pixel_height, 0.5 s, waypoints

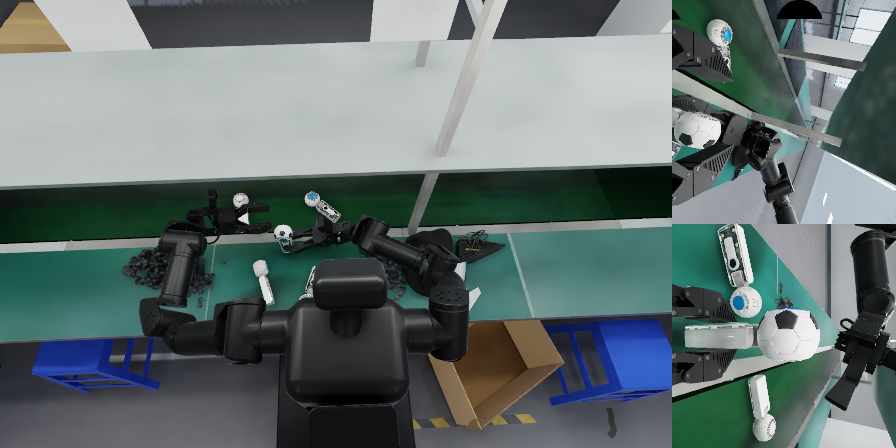R -192 1206 538, -93 37 -8, -8 0 100, 31. L -233 1059 576, 96 20 20, 26 -32 -91, 82. Camera 1290, 0 89 46, 100 1 0

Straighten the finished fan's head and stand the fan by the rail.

R287245075498502501469 L272206230490500491499
